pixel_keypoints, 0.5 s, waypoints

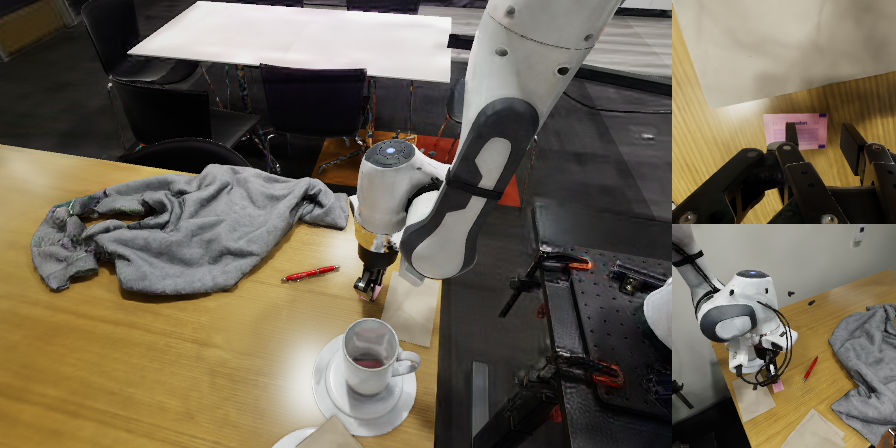R 77 133 780, 1 69 73, -49 64 -59, 37. Camera 696, -1 -68 -73

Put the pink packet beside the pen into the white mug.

R537544515539585511529612516
